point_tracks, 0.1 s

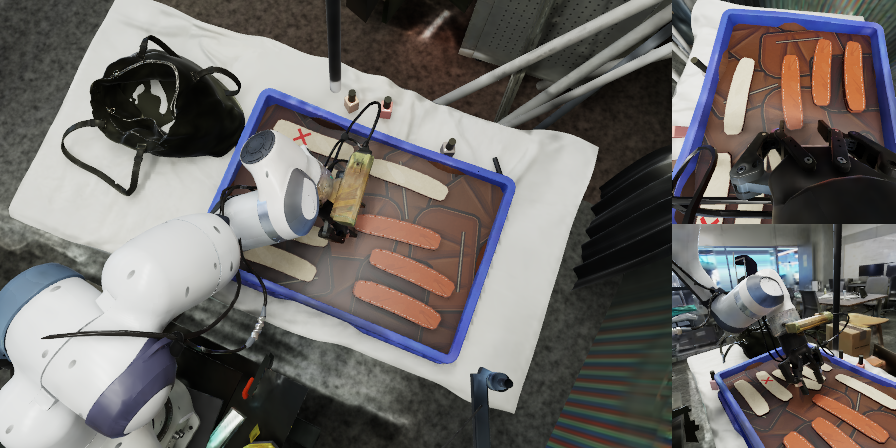R 42 -9 1196, 49 34 80, -28 93 -22, 62. Camera 1272, 0 -22 -97
0: (326.9, 198.3, 1.100)
1: (361.4, 201.6, 1.205)
2: (350.6, 238.3, 1.187)

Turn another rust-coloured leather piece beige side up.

0: (334.6, 198.7, 1.102)
1: (367.1, 200.2, 1.209)
2: (357.7, 237.2, 1.191)
